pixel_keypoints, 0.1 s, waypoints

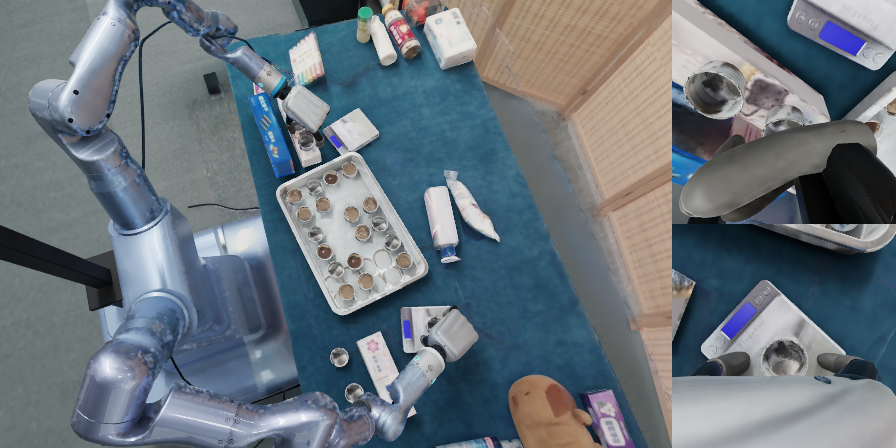R 236 242 997, -23 6 97, 71 -67 21, 62, tips -13 90 123, -25 143 142, -31 77 83, -45 60 77, -63 68 61. L -78 -226 1101, -17 57 80, 86 48 -16, 63, tips 15 85 129, 27 139 140, 32 74 89, 50 64 80, 65 80 68. Camera 1062, 0 -31 -95

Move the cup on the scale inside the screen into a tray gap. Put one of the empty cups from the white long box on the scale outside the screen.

R626668500587674499612633501t500501500i500499500 L476315499485382499456359500t500501500i500499500
